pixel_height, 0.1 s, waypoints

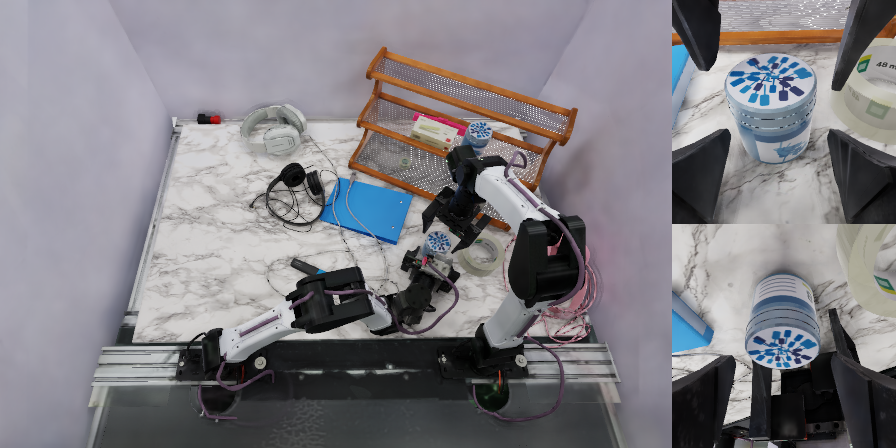R 272 871 458, -1 100 2, 75 2 -67, 79. L 261 926 430, 46 -2 89, 89 1 -46, 84. Camera 956, 0 87 49, 100 -1 0

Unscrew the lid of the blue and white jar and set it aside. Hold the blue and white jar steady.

R440241068499502499499 L435253023499502498499
